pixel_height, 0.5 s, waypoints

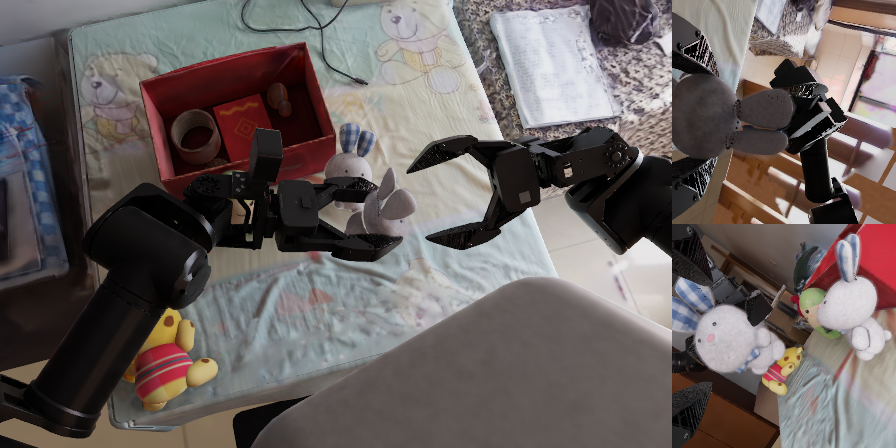R 103 664 246, -95 19 -24, 31 53 -79, 92. L 80 678 235, 97 25 6, 15 -34 -93, 70. Camera 868, 0 95 32, 100 0 0

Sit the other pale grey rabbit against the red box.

R375224189498501496500 L394218190500500500459
